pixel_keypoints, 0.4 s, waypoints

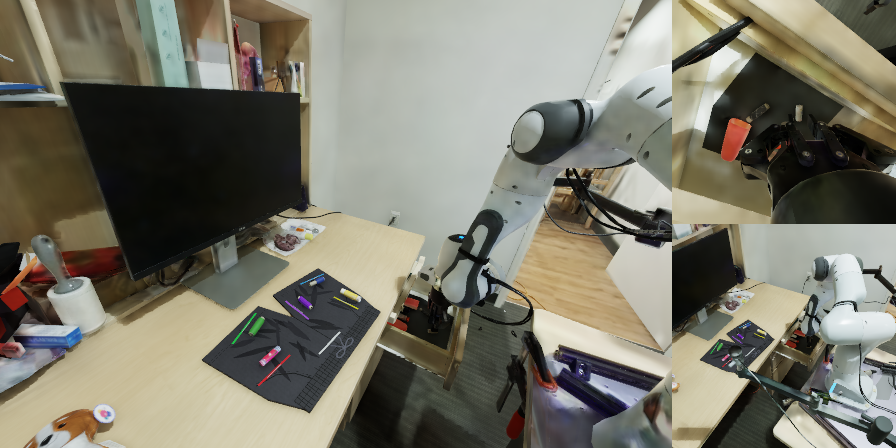R 330 342 908, -6 89 46, -1 46 -89, 30. Camera 526, 6 -89 -45

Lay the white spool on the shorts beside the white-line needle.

R603620514592648517598670508
